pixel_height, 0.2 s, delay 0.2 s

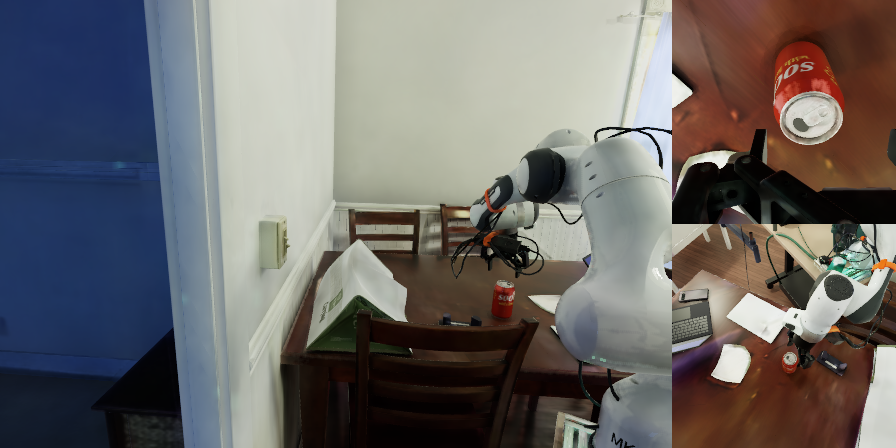R 580 448 1182, 17 97 18, -72 -1 70, 87. Camera 611, 0 23 97, 100 -2 0

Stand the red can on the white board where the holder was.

R504283131499500500501
